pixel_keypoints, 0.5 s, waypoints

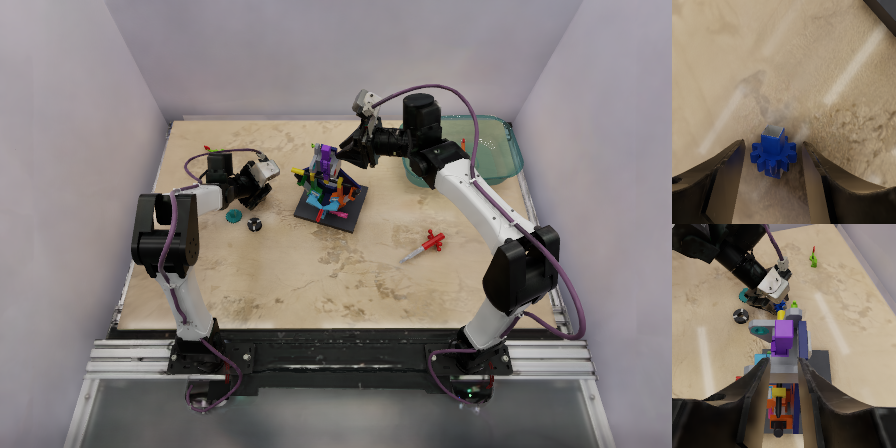R 14 -166 842, -92 -15 36, 31 -85 43, 25. L -226 -100 1115, 49 -20 85, 57 81 -14, 47. Camera 954, 0 -48 -87

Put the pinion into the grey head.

R558396500503399502509380498 L395458500426453503422445497
